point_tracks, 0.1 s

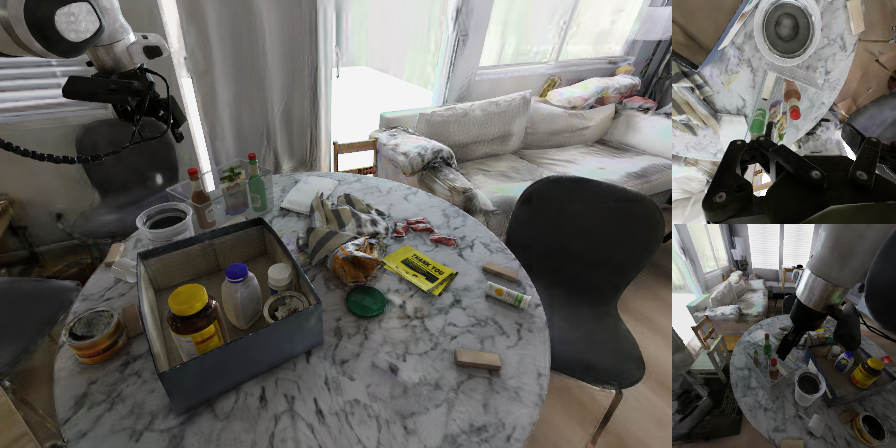R -389 -191 743, 6 64 76, -97 -15 20, 88. Camera 551, 0 -82 -57
0: (135.8, 88.8, 0.651)
1: (184.8, 141.8, 0.732)
2: (143.6, 137.3, 0.754)

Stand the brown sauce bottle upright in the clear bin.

0: (136.8, 88.6, 0.653)
1: (185.8, 141.3, 0.734)
2: (144.7, 137.0, 0.756)
